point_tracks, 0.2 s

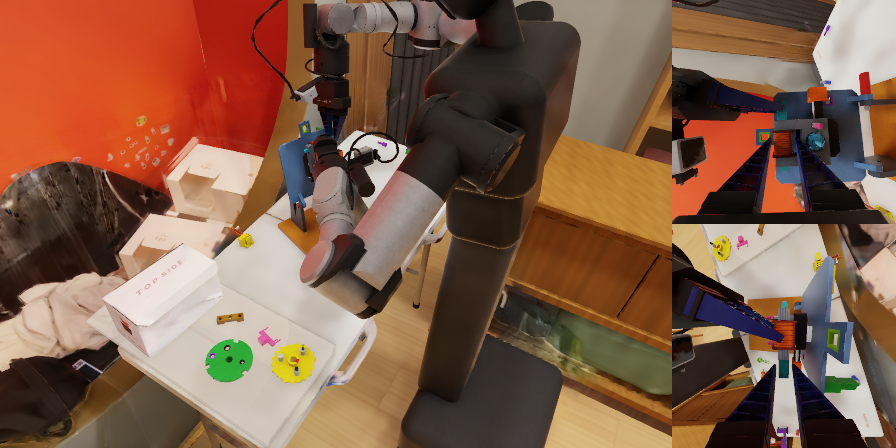R -11 -226 1229, -4 93 37, -62 -32 72, 25. L -40 -196 1203, -14 -50 85, 12 85 52, 37. Camera 942, 0 -73 -68
0: (333.8, 89.7, 1.184)
1: (337.3, 138.9, 1.212)
2: (326.6, 135.7, 1.245)
10: (325.9, 166.0, 1.101)
11: (321.9, 157.5, 1.218)
12: (318.8, 136.7, 1.188)

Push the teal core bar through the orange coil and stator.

0: (338.8, 81.5, 1.176)
1: (340.4, 131.4, 1.198)
2: (330.3, 128.5, 1.233)
10: (327.0, 170.0, 1.083)
11: (322.3, 160.8, 1.199)
12: (318.5, 139.8, 1.169)
